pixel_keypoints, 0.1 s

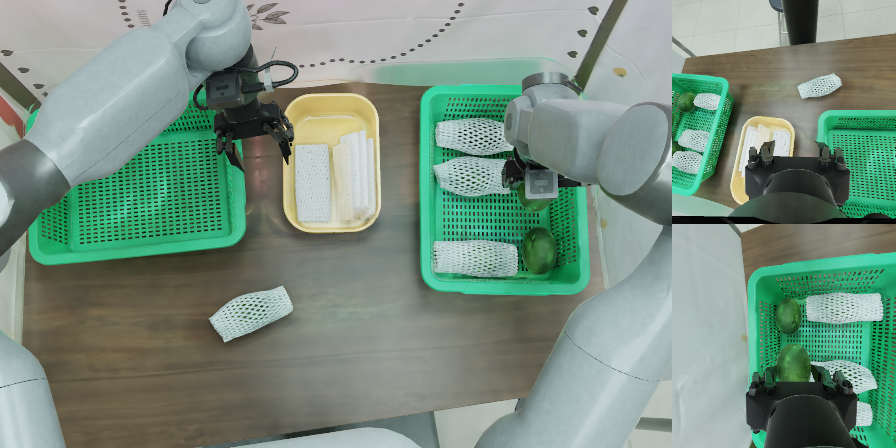R 320 -60 1249, 21 21 95, -98 4 21, 57. L -105 -89 1149, 16 52 84, -98 17 8, 66. Camera 1325, 0 -22 -98

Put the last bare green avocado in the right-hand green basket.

R709413517727443515686446514 L408333500403418500457404500
